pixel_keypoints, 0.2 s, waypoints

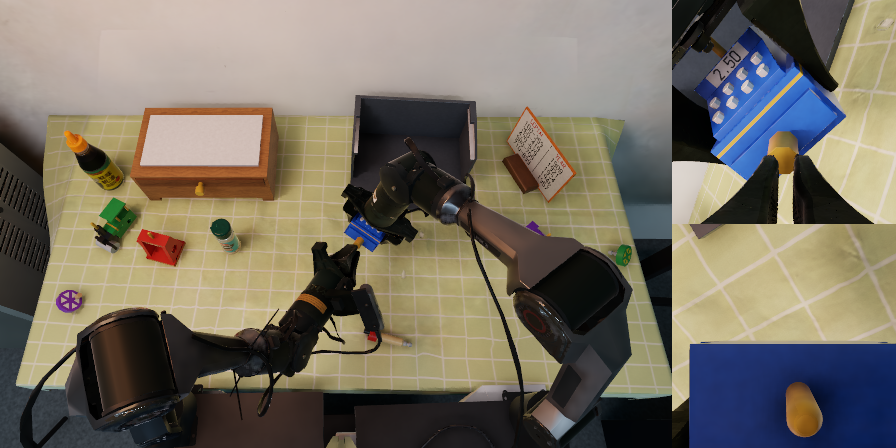R 61 4 827, -19 35 92, 82 57 -4, 64. L 26 51 788, 44 -58 69, 31 81 49, 5. Camera 861, -1 -40 -91

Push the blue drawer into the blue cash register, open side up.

R553464499524491499544512501 L482617495516552493513538496
